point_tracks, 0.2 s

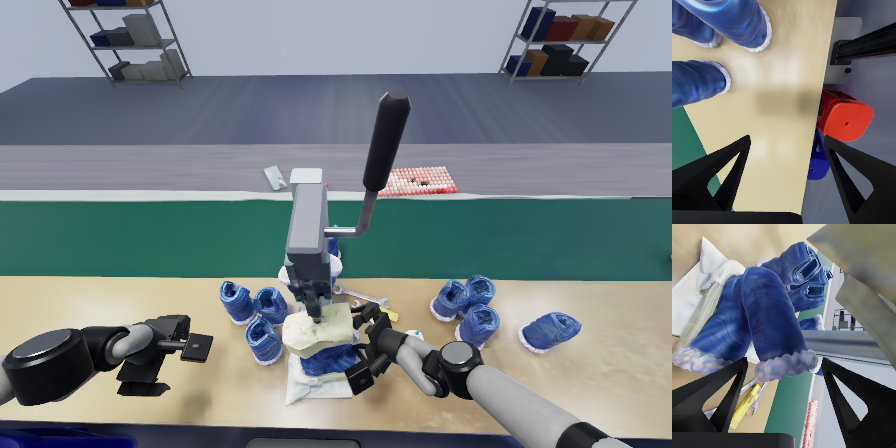R 34 237 575, -71 2 71, -29 -92 -26, 90. L -328 278 526, 3 66 75, -2 75 -66, 89. Camera 739, -2 -65 -76
0: (398.6, 347.6, 0.490)
1: (358.0, 350.2, 0.590)
2: (344.1, 310.1, 0.561)
10: (138.9, 342.0, 0.436)
11: (162.1, 392.9, 0.490)
12: (185.4, 333.4, 0.562)

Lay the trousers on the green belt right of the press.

0: (395.8, 348.7, 0.495)
1: (356.0, 350.9, 0.595)
2: (342.3, 311.4, 0.566)
